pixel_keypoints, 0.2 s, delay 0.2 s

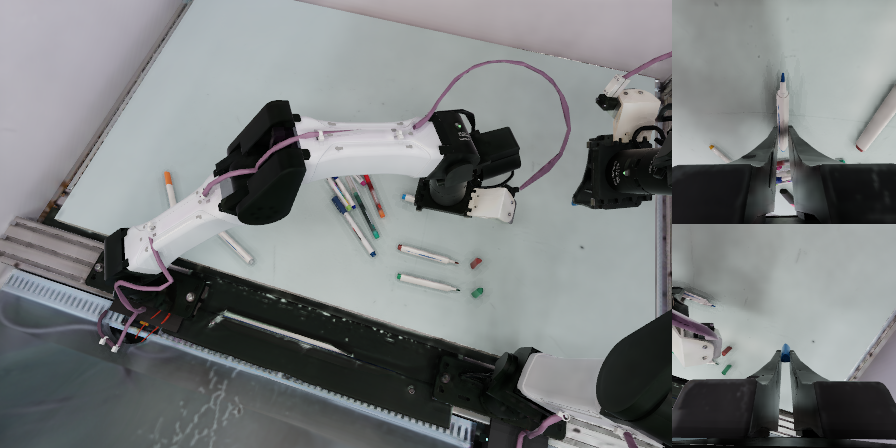R 388 -47 635, -4 -13 99, 100 -8 3, 11. L 175 -43 768, 24 26 93, -29 94 -19, 11. Camera 712, 0 -40 -92

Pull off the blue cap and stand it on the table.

R808460499741452499754450499 L588433508588473509591459506
